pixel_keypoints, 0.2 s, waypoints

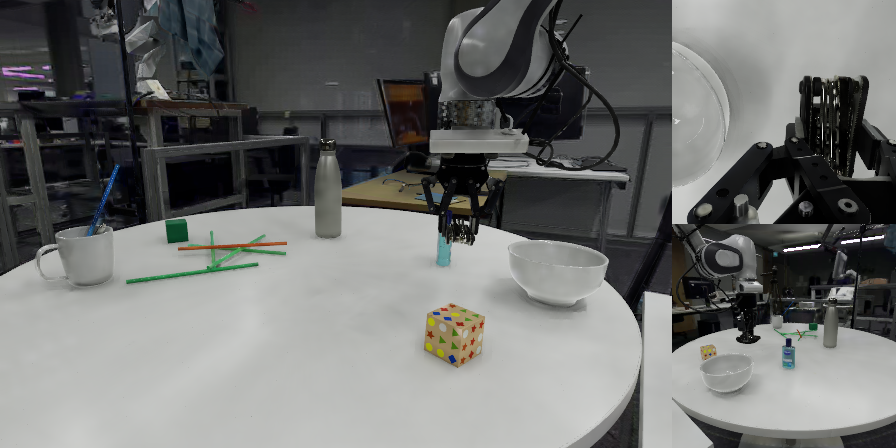R 211 12 720, 1 97 24, -98 -4 17, 43. Camera 302, 0 -97 -24

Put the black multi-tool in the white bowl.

R658394477659501483644500475
